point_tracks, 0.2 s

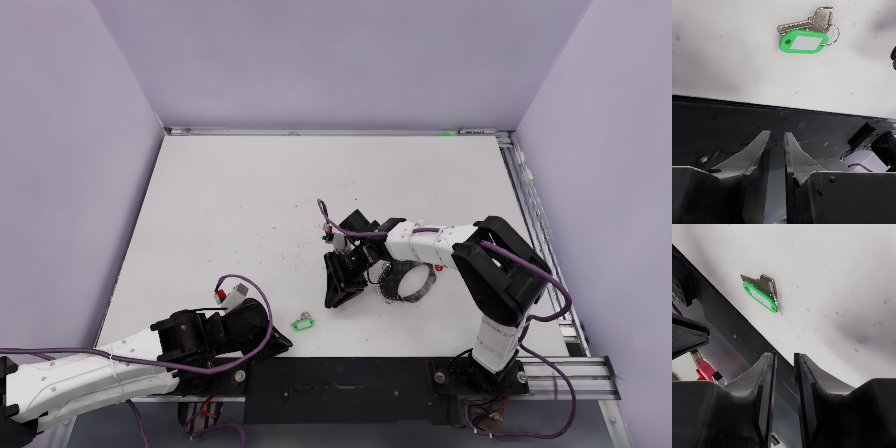R -11 180 825, -63 60 50, 69 14 71, 13. L -114 260 765, 43 19 88, 66 -73 -17, 13. Camera 854, 0 -52 -86
0: (365.6, 273.8, 0.765)
1: (326.5, 300.7, 0.814)
2: (336.3, 300.4, 0.837)
10: (247.8, 350.7, 0.659)
11: (288.7, 338.3, 0.762)
12: (279.1, 348.3, 0.768)

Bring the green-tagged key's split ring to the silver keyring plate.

0: (356.6, 279.9, 0.774)
1: (318.6, 305.7, 0.824)
2: (328.3, 305.4, 0.846)
10: (247.8, 350.7, 0.659)
11: (288.6, 338.4, 0.762)
12: (279.1, 348.2, 0.768)
